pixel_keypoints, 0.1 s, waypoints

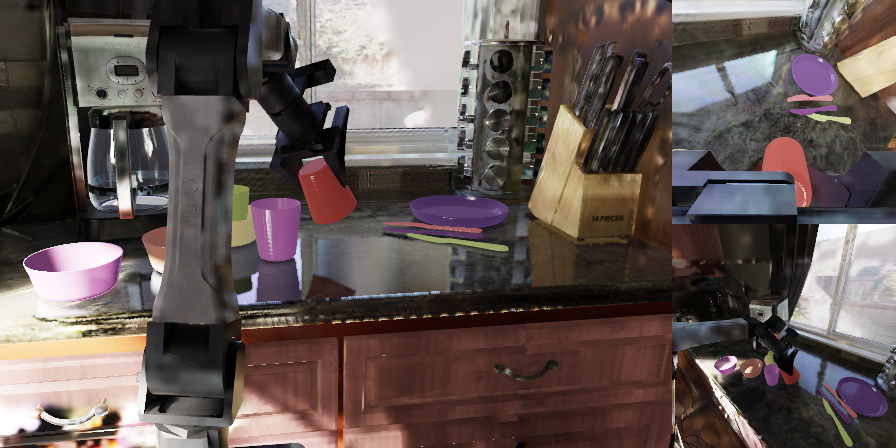R -21 -62 914, 46 56 69, 86 -12 -49, 66. Camera 298, 0 -96 -27

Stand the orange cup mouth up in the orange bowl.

R426373436471428446508419424
